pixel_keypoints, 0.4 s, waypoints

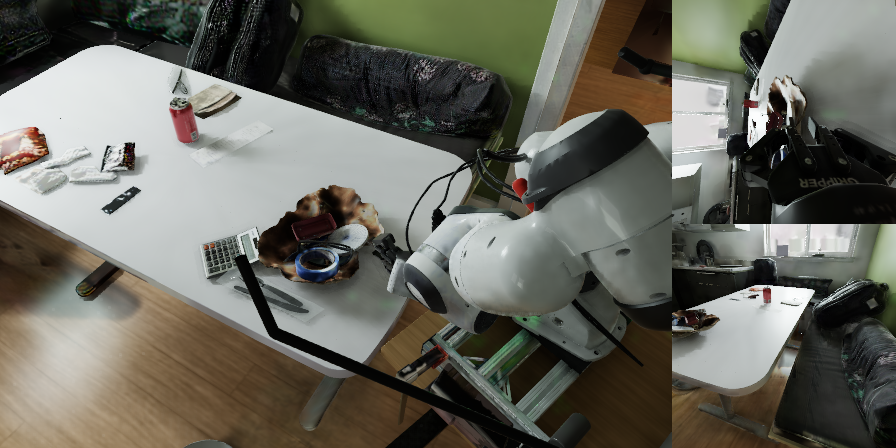R 90 52 1112, -48 -31 82, 38 77 51, 32. Camera 904, 0 -69 -73

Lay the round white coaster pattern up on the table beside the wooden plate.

R561562506526517501534545505
